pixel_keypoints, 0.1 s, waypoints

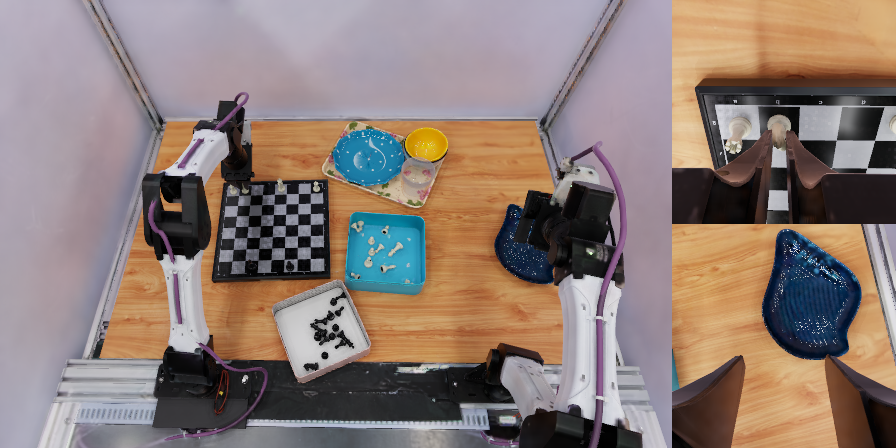R 398 11 842, 21 -30 93, 97 21 -15, 60. L -241 -107 1123, 0 18 98, 100 -3 1, 9. Camera 958, -2 -51 -86

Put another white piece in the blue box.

R719542499681502499723515499 L396411479411433482403434482
